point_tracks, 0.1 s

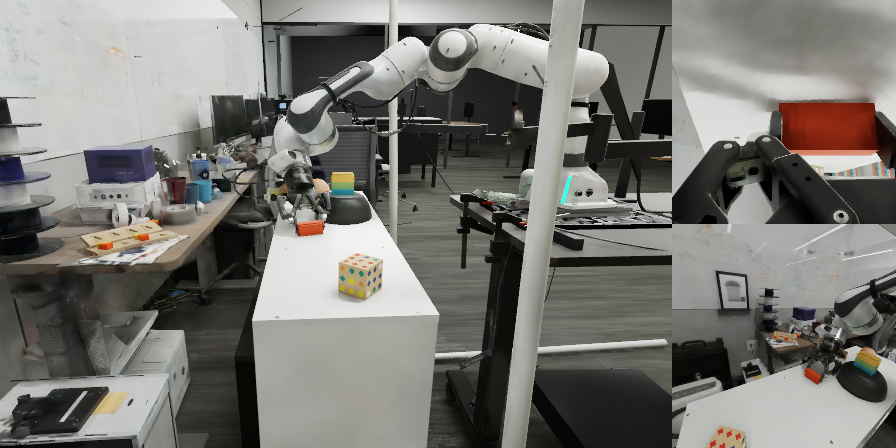R -67 11 991, 22 87 -44, 96 -11 27, 64. Camera 321, 1 -96 -30
0: (301.0, 188.8, 1.043)
1: (293.3, 230.1, 0.980)
2: (325.6, 226.4, 1.003)

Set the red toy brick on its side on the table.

0: (299.2, 189.0, 1.044)
1: (298.1, 229.4, 0.986)
2: (315.0, 227.9, 0.997)
